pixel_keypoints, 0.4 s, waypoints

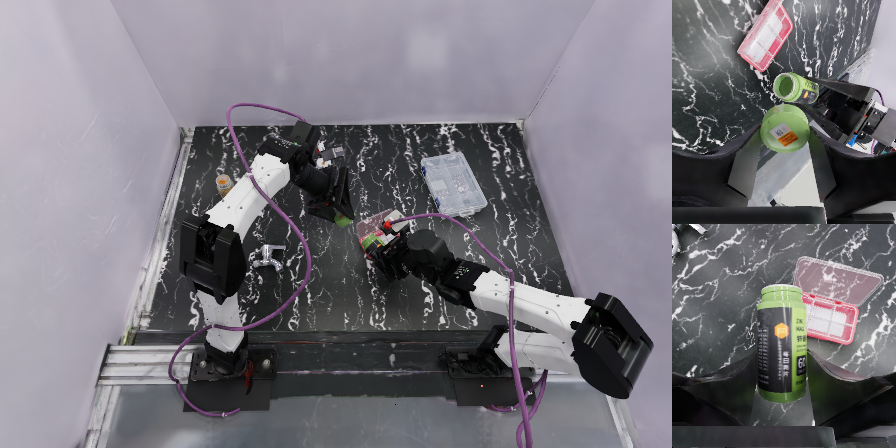R 122 80 935, -56 -26 79, 75 -57 34, 49. L 16 -22 899, 66 38 65, 74 -15 -66, 48. Camera 952, -2 -50 -87

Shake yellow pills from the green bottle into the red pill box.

R580582530549556546557548527 L479443595513483591509479561
